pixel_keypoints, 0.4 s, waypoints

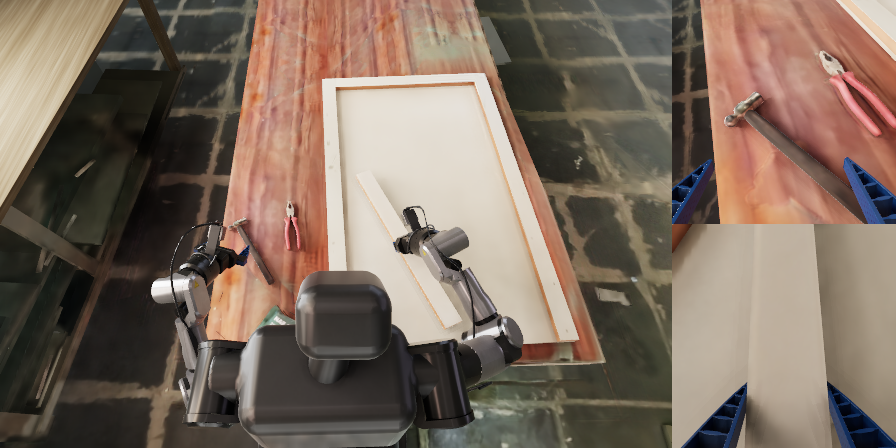R 230 57 1287, -23 -4 97, 91 -35 20, 58. L -334 66 1207, 22 -39 89, 96 22 -14, 101. Camera 1200, -1 -50 -87

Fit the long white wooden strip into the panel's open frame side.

R618572443589578441596565440
